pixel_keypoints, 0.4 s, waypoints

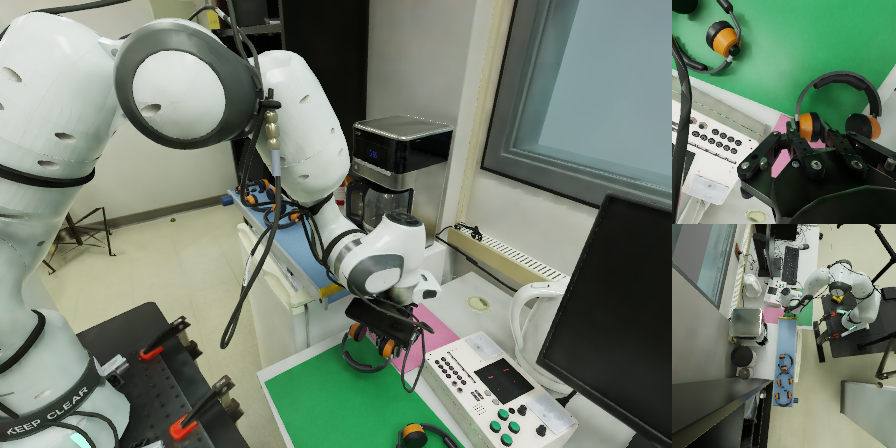R 123 286 761, 1 87 49, -81 -28 51, 35. Camera 697, -1 -87 -50

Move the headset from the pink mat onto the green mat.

R551624481551686494543679471
